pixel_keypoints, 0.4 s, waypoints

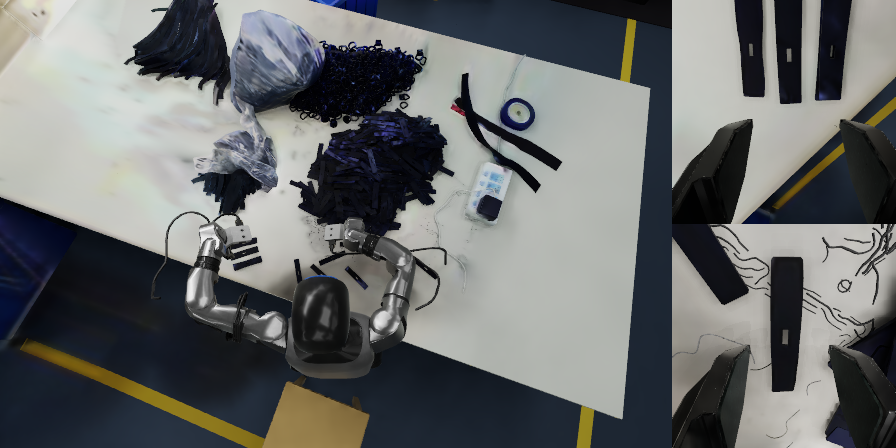R 58 62 1147, 2 33 95, 8 -94 32, 44. L -332 78 1073, 2 32 95, 29 90 -32, 49. Camera 1133, -1 -32 -95

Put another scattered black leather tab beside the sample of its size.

R518514518517541518518519515 L382521500397554499393520501
